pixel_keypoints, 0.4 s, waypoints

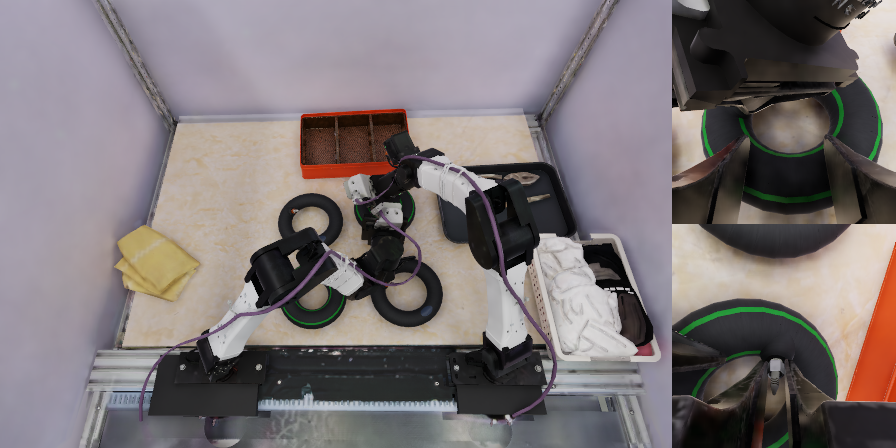R 93 -61 1077, -61 32 73, -29 -94 17, 13. L 122 -19 1053, 9 -82 56, 100 6 -7, 56. Camera 979, -4 -48 -88

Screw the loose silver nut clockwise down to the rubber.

R568436503535469501535459503 L542558516556504522531499518
